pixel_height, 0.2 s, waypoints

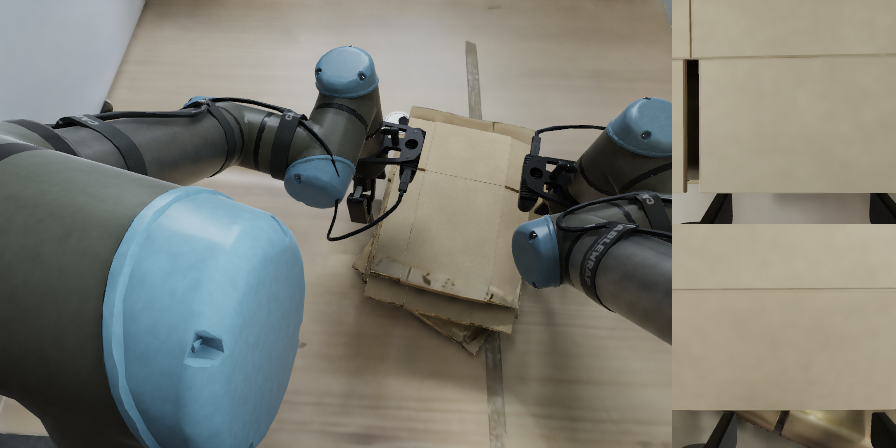R 330 764 343, -8 100 2, 26 0 96, 87. L 59 768 419, 18 98 -5, -27 0 -96, 88. Camera 796, -1 90 43, 100 1 0

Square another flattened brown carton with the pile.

R536239025499500497501 L374202021501499501500
